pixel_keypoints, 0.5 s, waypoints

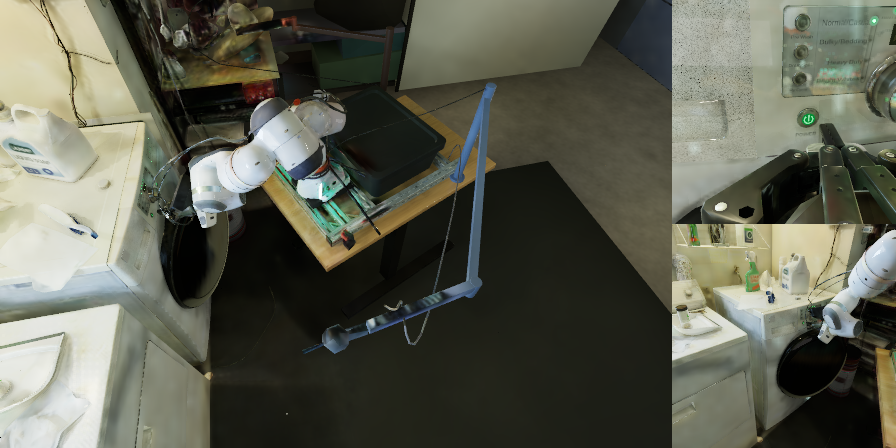R -640 -44 1357, -94 16 29, 3 -83 56, 0. Camera 965, 0 -60 -80

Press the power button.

R351477500325489502326483503
